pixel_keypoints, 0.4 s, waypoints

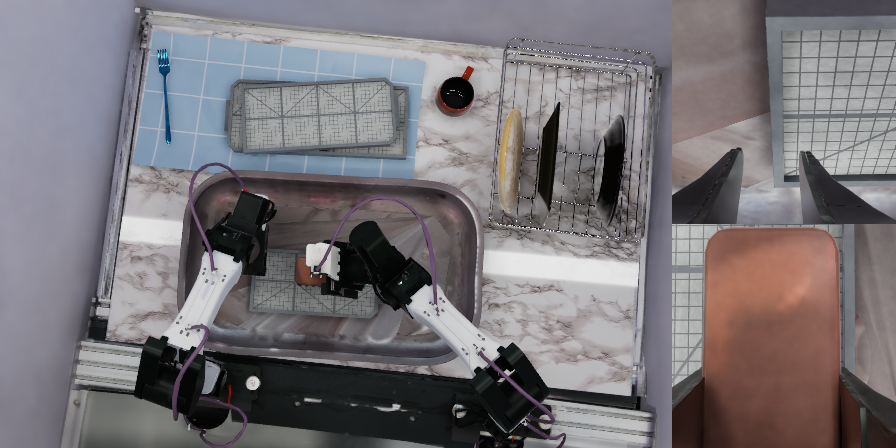R -20 96 1408, -80 5 60, 6 -98 16, 52. L -175 85 1437, 1 5 100, 100 6 -1, 27. Camera 1505, 0 -14 -99

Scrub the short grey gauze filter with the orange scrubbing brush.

R583504492530519494531497490 L409590484440588481417572487
